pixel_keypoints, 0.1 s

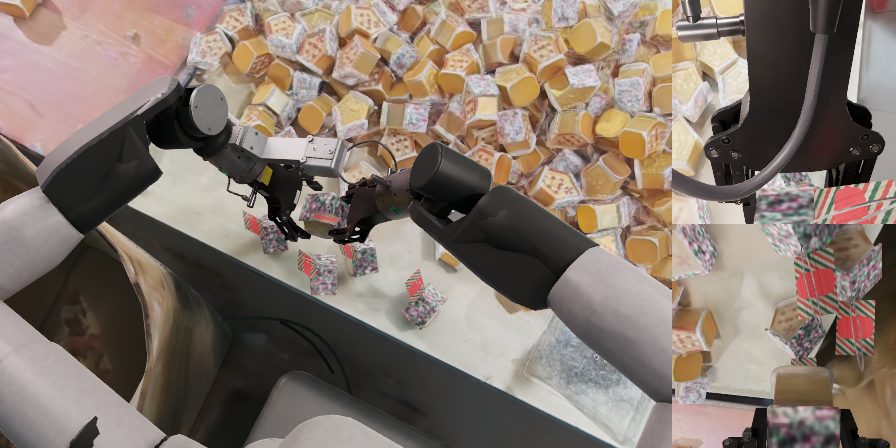R 9 -11 953, -49 14 86, -27 91 -31, 44. L -41 -22 963, 50 40 77, -25 92 -31, 70. Camera 1101, 0 -32 -95

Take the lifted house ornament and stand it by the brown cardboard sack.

R551468500508479493504498507 L430425501469523500485440500
